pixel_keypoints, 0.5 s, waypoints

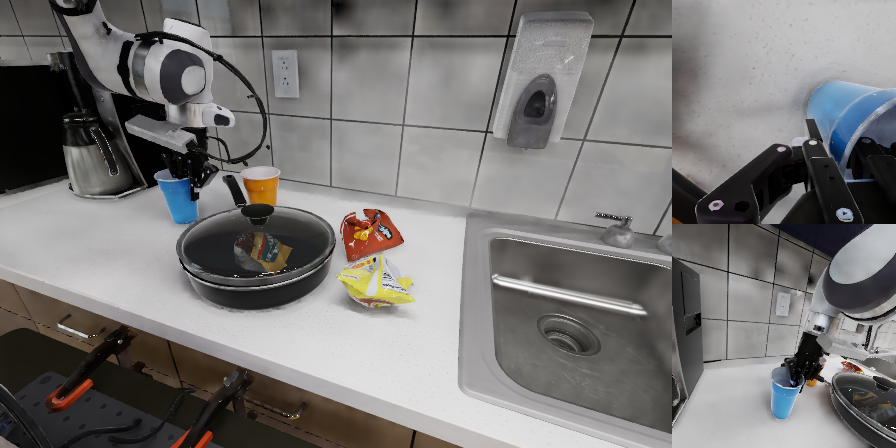R -336 -70 759, -20 84 50, -92 -34 20, 18. Camera 370, 1 -89 -46

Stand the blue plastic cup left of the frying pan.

R355383502361458506353454502
